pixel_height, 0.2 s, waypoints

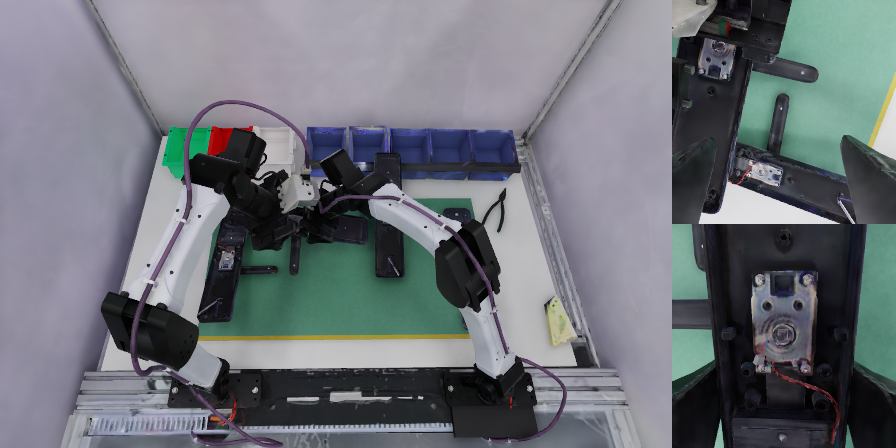R -55 869 473, -73 68 0, 2 2 100, 74. L -119 739 399, 49 86 13, 22 2 -98, 84. Camera 972, 1 88 48, 100 -1 0

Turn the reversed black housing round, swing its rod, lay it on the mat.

R309230068498496503459 L274227232502498501501
